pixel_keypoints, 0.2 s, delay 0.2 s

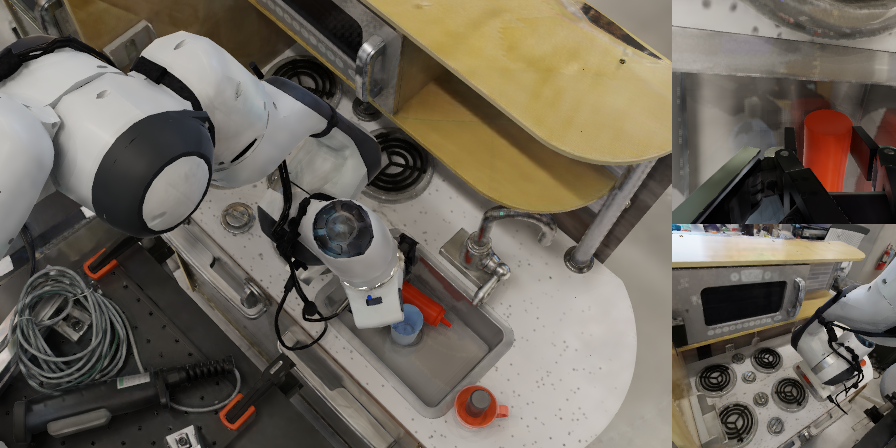R 88 99 1268, 23 26 94, 58 -81 9, 44. Camera 1155, 0 -43 -90

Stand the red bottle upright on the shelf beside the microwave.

R548573509551622508574571508
